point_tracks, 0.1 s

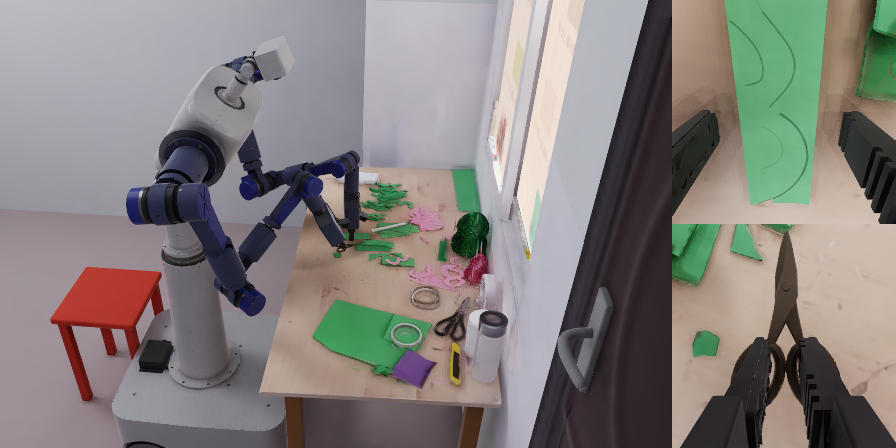R 18 60 1976, 44 66 61, 27 55 -79, 12. L 51 28 2181, 1 82 57, 3 57 -82, 53. Camera 1275, 0 -83 -56
0: (324.3, 217.5, 1.903)
1: (340.3, 240.5, 1.989)
2: (343.2, 246.6, 1.964)
10: (351.4, 202.5, 2.113)
11: (351.6, 238.6, 2.151)
12: (350.6, 226.1, 2.211)

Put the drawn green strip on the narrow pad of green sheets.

0: (324.2, 217.5, 1.903)
1: (340.5, 240.8, 1.988)
2: (343.1, 246.3, 1.965)
10: (351.4, 202.5, 2.113)
11: (351.6, 238.7, 2.151)
12: (350.6, 226.1, 2.212)
